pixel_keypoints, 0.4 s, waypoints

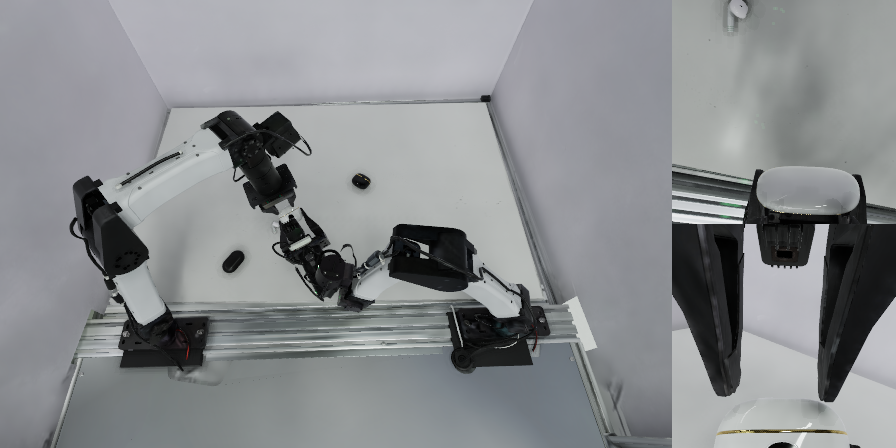R -101 -9 834, -46 -82 33, 87 -49 -1, 54. L -120 -41 801, 21 46 86, 89 -45 3, 34. Camera 876, -2 -49 -87

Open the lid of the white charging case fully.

R480559500446504500469485500 L425427484459462486436482488
